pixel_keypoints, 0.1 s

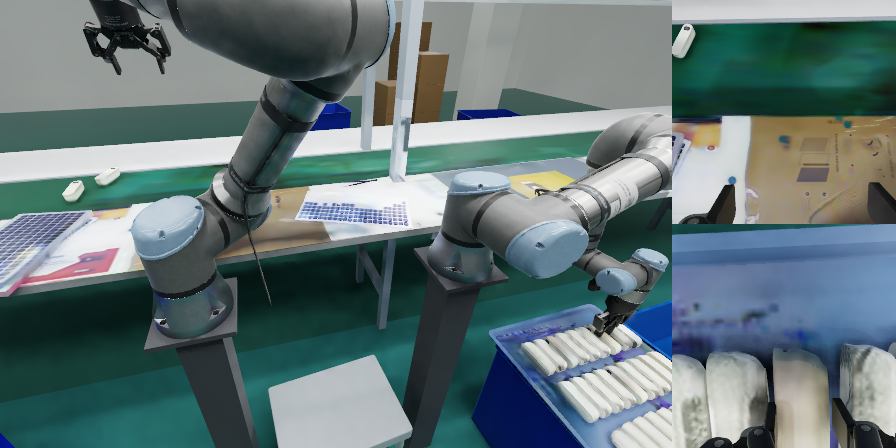R 898 362 1076, 0 85 53, 96 -14 23, 42. L -447 -348 738, -13 52 84, 97 -12 23, 88. Camera 511, 0 -85 -53

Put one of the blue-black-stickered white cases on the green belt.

R779627505757667506769662504
